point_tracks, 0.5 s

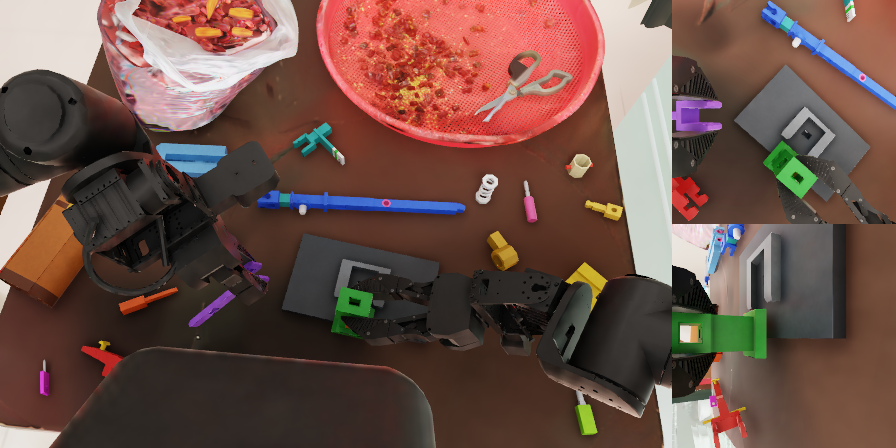R 27 115 768, -84 5 54, -23 87 -44, 34. L -109 67 712, 23 33 92, 48 78 -40, 28. Camera 819, 0 -45 -89
0: (437.8, 311.0, 0.703)
1: (360.2, 290.1, 0.780)
2: (351.6, 326.7, 0.756)
10: (209.2, 248.8, 0.602)
11: (258.1, 291.9, 0.703)
12: (242.2, 261.2, 0.722)

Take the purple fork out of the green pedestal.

0: (437.9, 311.0, 0.703)
1: (359.3, 294.1, 0.777)
2: (352.6, 322.5, 0.759)
10: (230.3, 253.2, 0.649)
11: (242.6, 302.5, 0.747)
12: (235.2, 279.1, 0.762)
